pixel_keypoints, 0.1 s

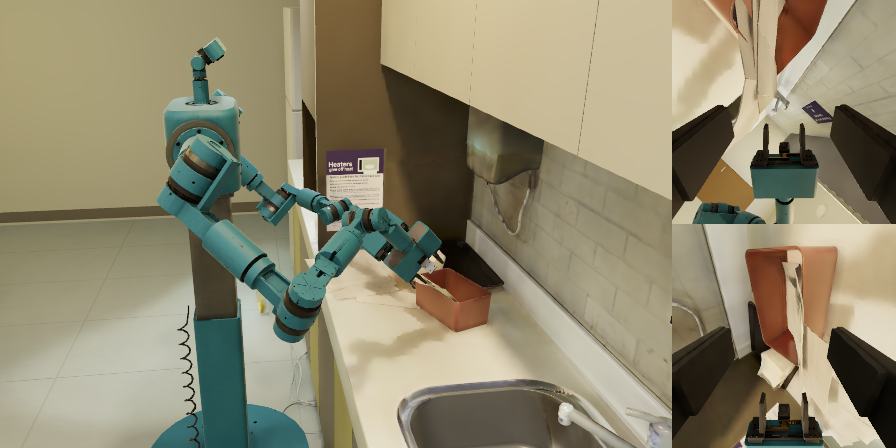R 257 124 1675, 52 46 73, -65 76 -1, 64. L 213 91 1838, 60 50 -62, 65 -76 1, 64. Camera 884, 0 -94 -34

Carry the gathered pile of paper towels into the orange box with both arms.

R575539497605547497583586498 L545514501581527501561562501
